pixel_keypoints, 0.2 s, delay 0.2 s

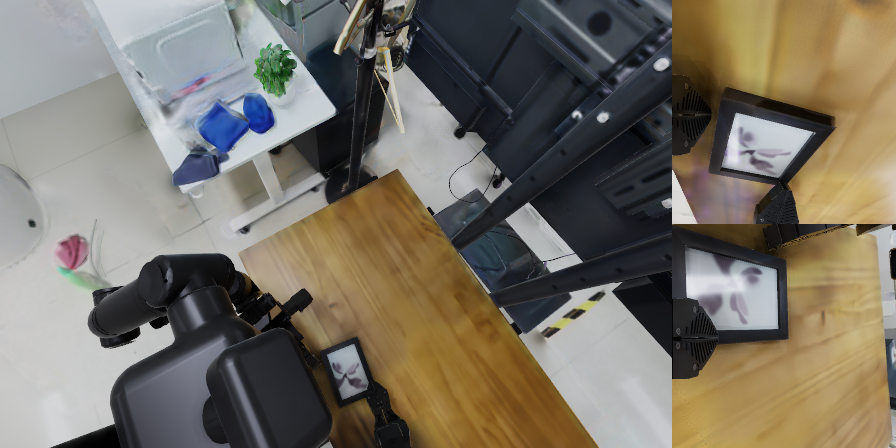R 102 443 898, -23 -42 88, 95 -30 10, 0. L -58 393 930, 49 75 46, 46 23 -86, 0. Camera 1012, 0 -34 -94

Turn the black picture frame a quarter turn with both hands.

R553807500534746501541742501 L468645518492686518489680518
